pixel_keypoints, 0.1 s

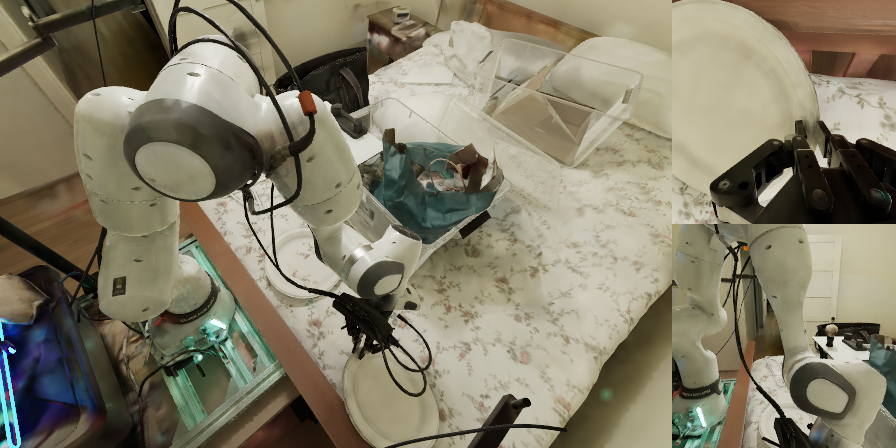R 58 317 771, -25 88 41, -75 -44 49, 17. Camera 901, 0 -56 -83

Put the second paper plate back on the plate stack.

R536634500526692505519684494
